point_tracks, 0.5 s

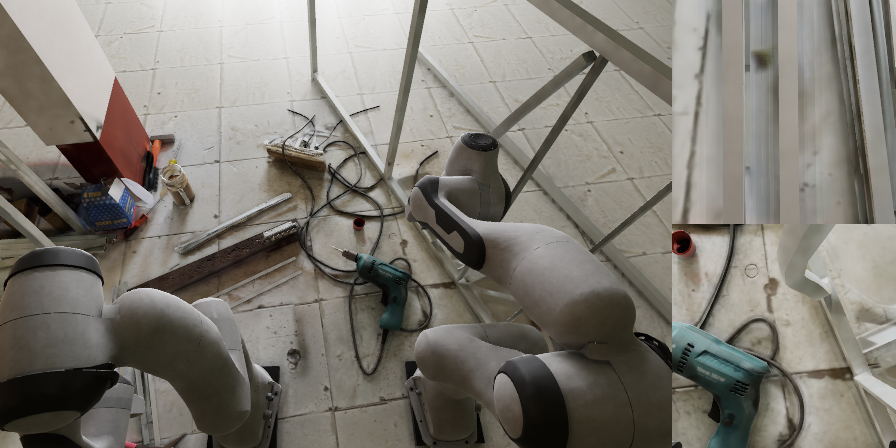R 265 2 967, -3 57 82, 100 -1 4, 78. L -553 478 939, -3 55 84, 96 -21 17, 24. Camera 1127, 1 -54 -84
0: (455.6, 194.6, 0.868)
1: (422.7, 225.0, 0.965)
2: (461.5, 224.4, 0.969)
10: (82.6, 414.2, 0.839)
11: (117.8, 418.2, 0.943)
12: (98.6, 423.5, 0.936)

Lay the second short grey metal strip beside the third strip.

10: (91.5, 417.4, 0.868)
11: (125.6, 420.3, 0.972)
12: (107.3, 425.5, 0.965)
